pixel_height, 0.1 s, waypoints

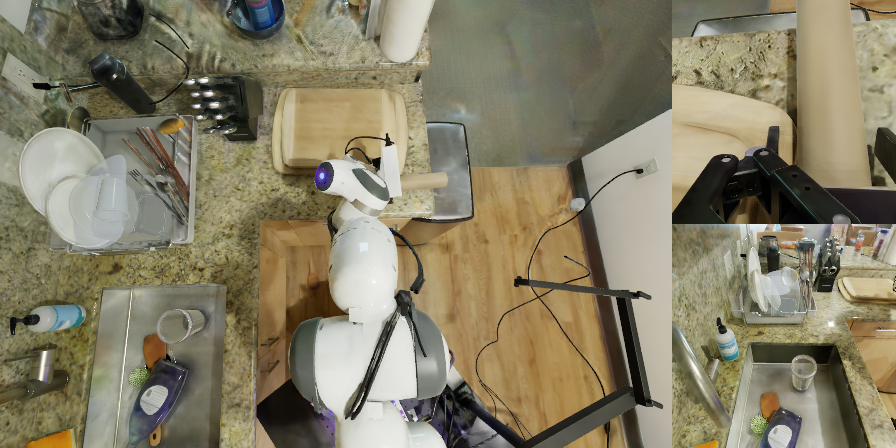R 185 936 341, 62 75 22, 10 21 -97, 72. Camera 1123, 0 98 22, 100 0 0

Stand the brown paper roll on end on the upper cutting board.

R394184188500501500449
